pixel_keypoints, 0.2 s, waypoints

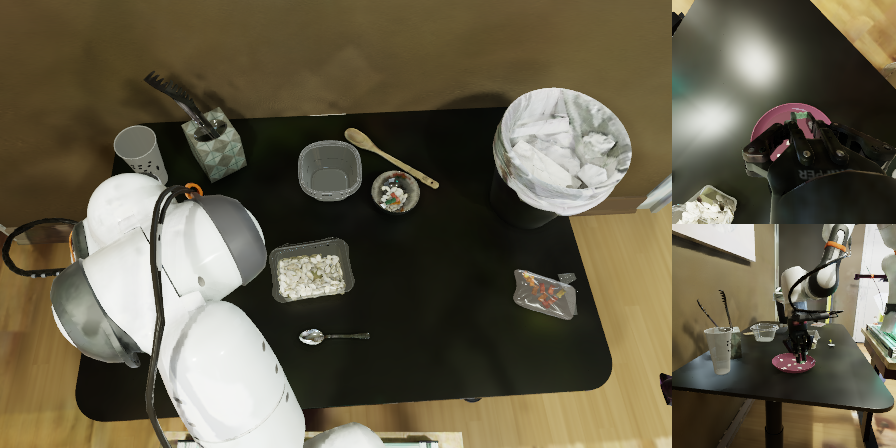R -404 128 1145, -17 59 79, -71 -63 32, 24. Camera 1137, 0 -45 -89

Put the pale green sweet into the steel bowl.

R315529450327582455319567453
